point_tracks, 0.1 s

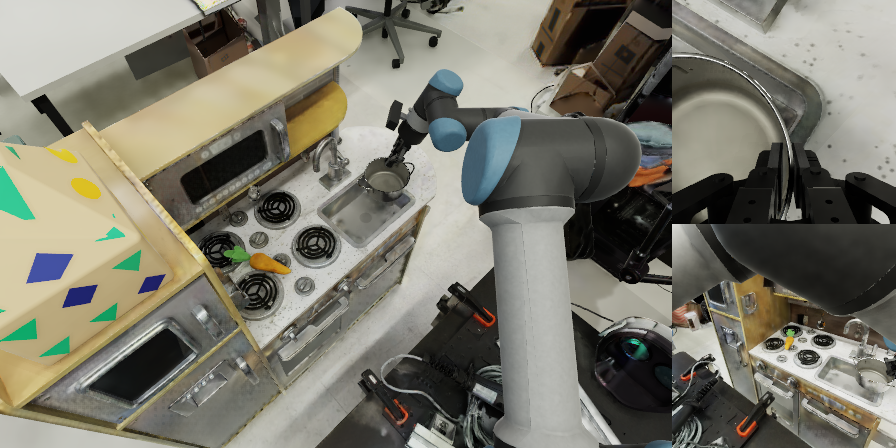R 160 -185 1152, -36 51 78, 23 -76 60, 6. Camera 1006, 0 -54 -84
0: (411.8, 132.0, 1.058)
1: (390.3, 163.6, 1.144)
2: (391.6, 157.7, 1.160)

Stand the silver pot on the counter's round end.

0: (430.1, 121.3, 1.077)
1: (407.1, 150.2, 1.170)
2: (409.1, 146.1, 1.181)
